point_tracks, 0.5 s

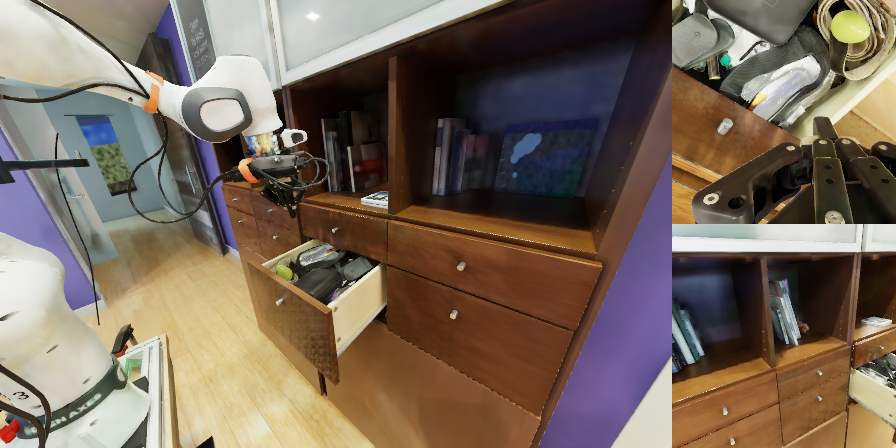R -118 -31 602, 18 80 58, -98 9 18, 0. Camera 188, -8 -93 -36
0: (278.0, 171.7, 0.533)
1: (296.2, 212.4, 0.600)
2: (289.2, 213.1, 0.604)

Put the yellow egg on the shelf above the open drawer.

0: (276.3, 180.6, 0.551)
1: (301.8, 222.2, 0.594)
2: (280.8, 220.9, 0.627)
